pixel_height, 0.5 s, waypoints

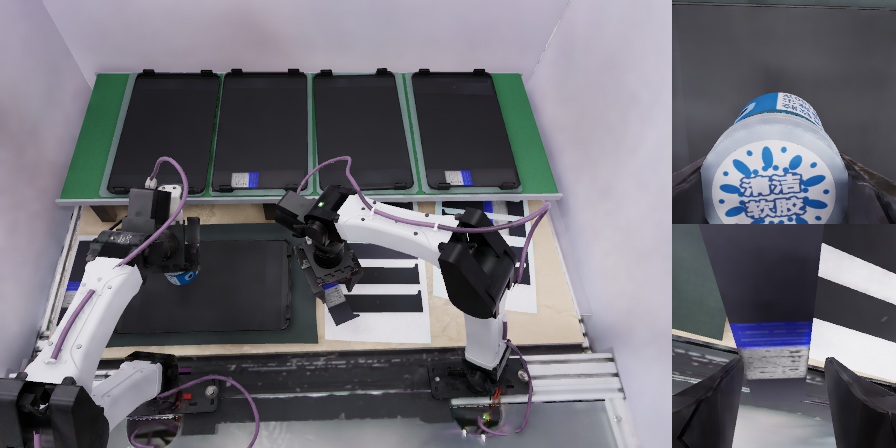R 24 884 354, 0 100 -1, 91 0 41, 52. L -287 849 398, -5 86 51, 100 2 7, 67. Camera 963, 3 87 50, 100 -3 0

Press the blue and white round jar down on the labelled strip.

R266293066500543500495 L166265106499505498494
